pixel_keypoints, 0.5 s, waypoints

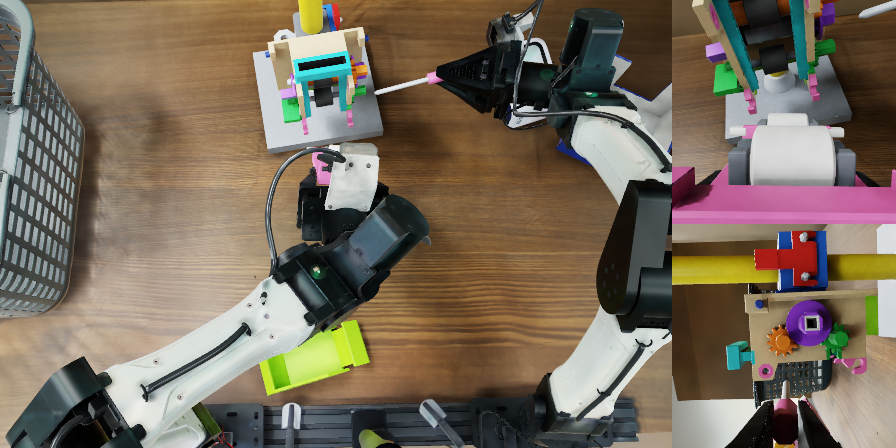R 151 -204 780, -98 -16 15, 10 31 95, 13. L 3 -62 753, -8 -68 73, 99 3 13, 61. Camera 903, 0 -29 -96

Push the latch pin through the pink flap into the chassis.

R698295500610274508608285492 L514490533526393519475405530
